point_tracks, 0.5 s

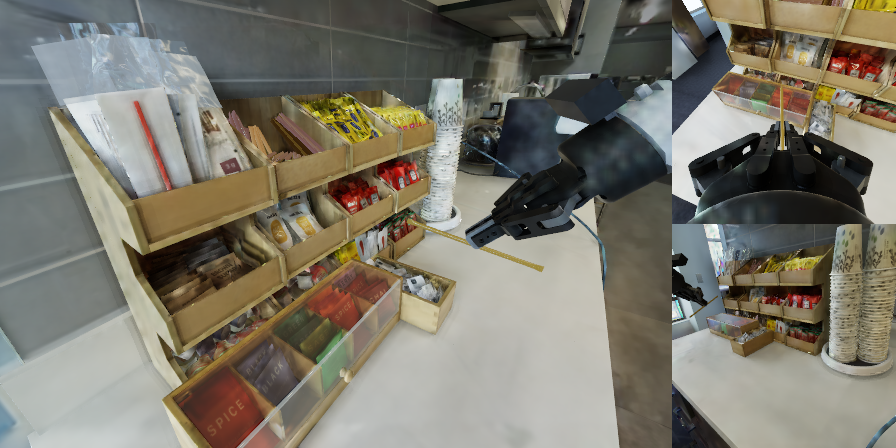R 178 10 356, -66 55 51, 33 -40 85, 7. Camera 400, -3 -91 -42
0: (593.9, 167.5, 0.295)
1: (485.0, 237.1, 0.345)
2: (482.8, 227.6, 0.368)

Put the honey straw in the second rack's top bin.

0: (539.7, 67.6, 0.317)
1: (434.1, 128.4, 0.347)
2: (431.3, 125.5, 0.371)
